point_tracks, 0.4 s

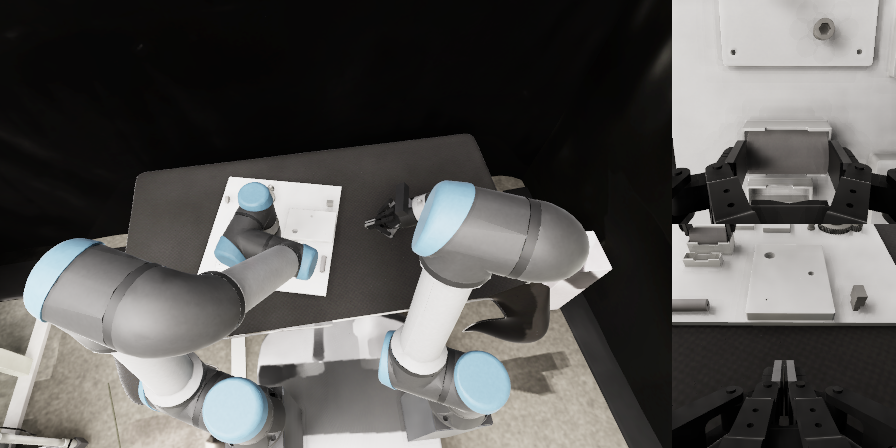R 105 0 1182, -77 24 59, 12 -85 50, 1. L -180 85 1167, 2 52 86, 13 -85 51, 54. Camera 1085, -2 -51 -86
0: (407.3, 213.6, 1.110)
1: (371.5, 227.1, 1.176)
2: (372.0, 221.0, 1.187)
10: (266.9, 232.7, 1.064)
11: (276.5, 242.2, 1.186)
12: (271.3, 264.9, 1.148)

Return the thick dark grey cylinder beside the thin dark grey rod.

0: (407.4, 213.5, 1.110)
1: (371.6, 227.0, 1.176)
2: (372.1, 221.2, 1.187)
10: (266.5, 231.4, 1.060)
11: (274.8, 247.1, 1.171)
12: (272.4, 257.5, 1.154)
